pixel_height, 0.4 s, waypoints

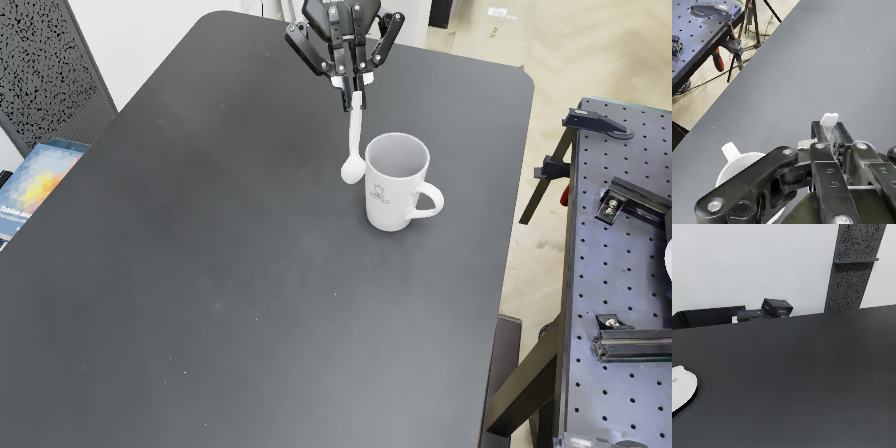R 20 372 438, 15 70 -70, -98 -1 -22, 11. Camera 620, 0 81 59, 100 0 0

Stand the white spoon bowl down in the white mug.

R296192108471498491490
